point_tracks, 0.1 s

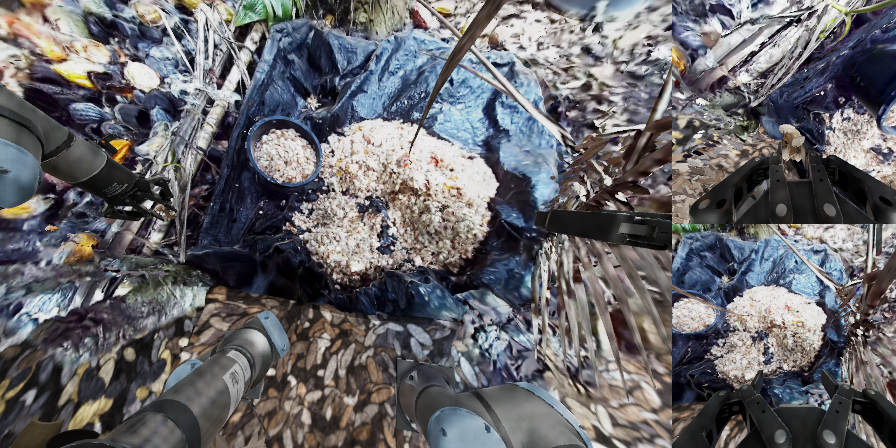R 333 -3 268, 11 -14 98, 99 12 -9, 88. L -447 -30 496, 6 44 90, 69 -67 28, 31. Camera 803, -7 -37 -93
0: (741.9, 241.3, 0.149)
1: (530.7, 217.3, 0.272)
2: (614.7, 226.4, 0.263)
10: (115.0, 183.7, 0.389)
11: (174.7, 206.3, 0.504)
12: (156.5, 218.9, 0.489)

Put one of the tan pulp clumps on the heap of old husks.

0: (741.9, 241.3, 0.149)
1: (530.7, 217.3, 0.272)
2: (614.8, 226.4, 0.263)
10: (47.3, 165.5, 0.343)
11: (124.1, 198.8, 0.453)
12: (115.6, 204.4, 0.448)
